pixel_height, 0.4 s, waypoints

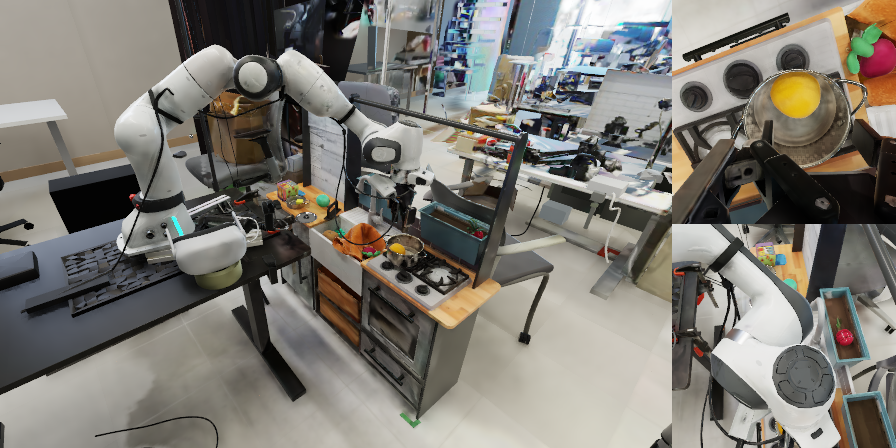R 212 610 992, 0 100 -2, -33 2 94, 69. Camera 890, 0 52 85, 100 0 0

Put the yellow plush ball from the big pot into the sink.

R401244207502497501501
